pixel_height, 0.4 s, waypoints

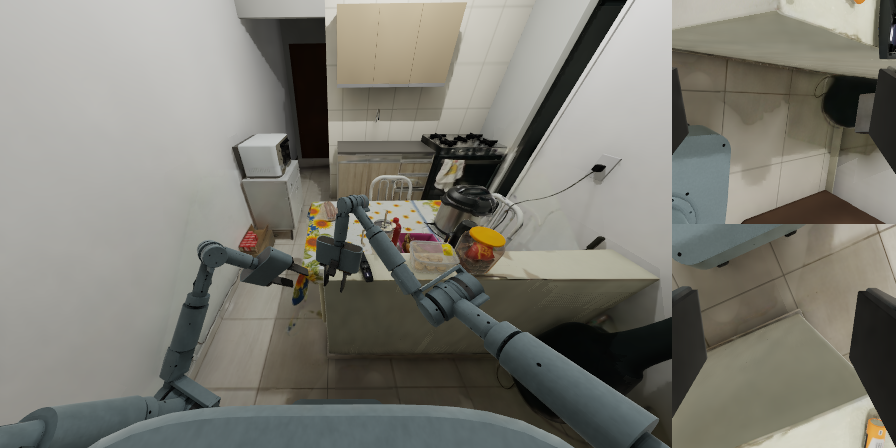R -11 596 411, -11 97 -23, -92 -1 40, 57. L -147 579 429, 62 74 26, 74 -66 12, 75. Base. Camera 694, -1 61 79, 100 1 0

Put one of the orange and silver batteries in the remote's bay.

R334284098500500500499 L297278115500500500499 B518505500
